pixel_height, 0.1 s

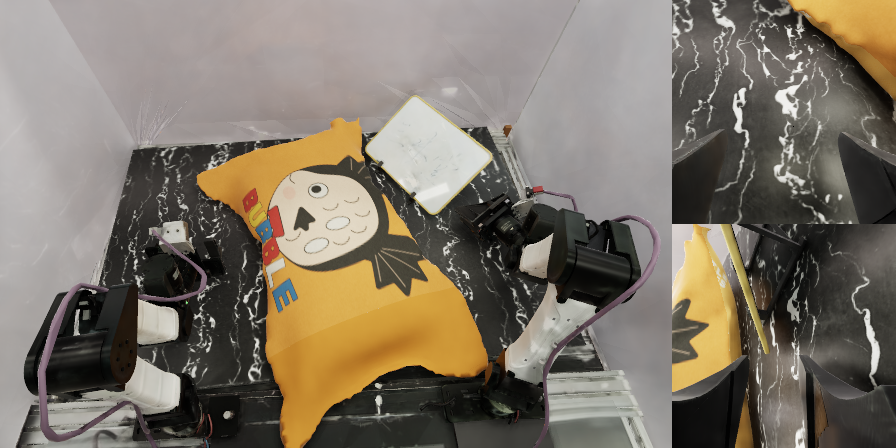R 327 786 547, -40 28 88, 54 84 -2, 41. L -328 789 439, -7 30 95, 99 -7 9, 89. Camera 841, 0 84 55, 100 0 0

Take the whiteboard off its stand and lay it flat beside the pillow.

R470203085525486501501 L198251052
